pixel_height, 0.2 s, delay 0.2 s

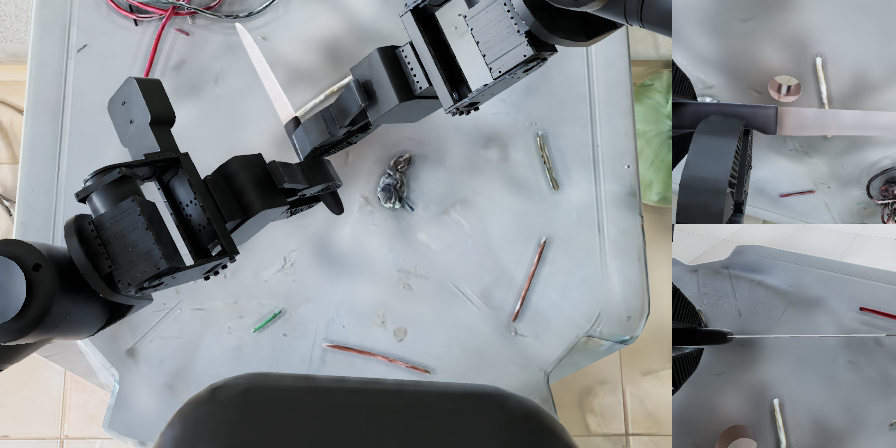R -5 755 237, -67 70 -25, 64 71 30, 14. L 2 759 197, 62 71 33, 63 -70 34, 20. Camera 851, 2 98 20, 100 -2 0

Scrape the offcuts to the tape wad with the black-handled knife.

R314144096501500500486 L320185092500500500522
